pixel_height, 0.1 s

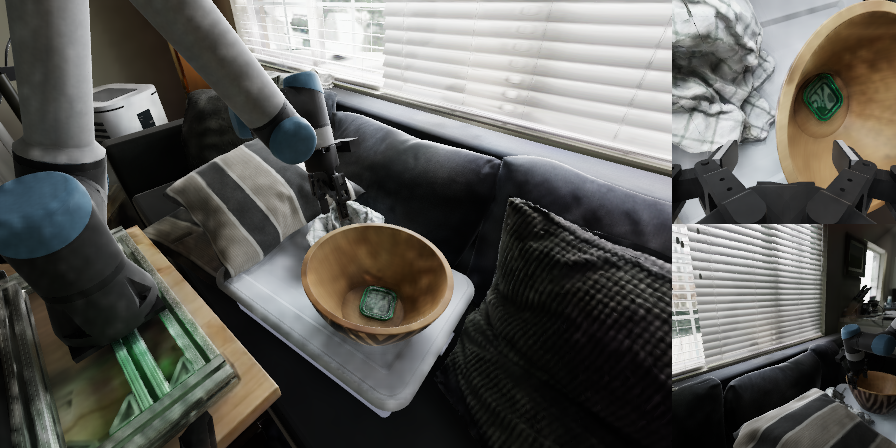R -33 443 614, 17 93 -31, 50 -35 -79, 85. Camera 764, -4 61 79, 100 7 0

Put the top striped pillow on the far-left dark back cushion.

R334213322500499499499
